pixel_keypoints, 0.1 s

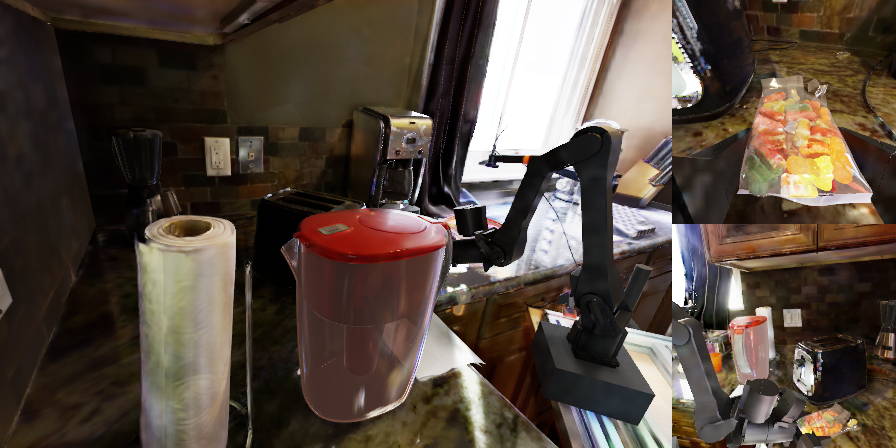R 167 82 849, -83 12 54, 49 -29 82, 76. Camera 412, 7 -93 -37

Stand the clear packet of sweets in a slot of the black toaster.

R613543500559558503570539496
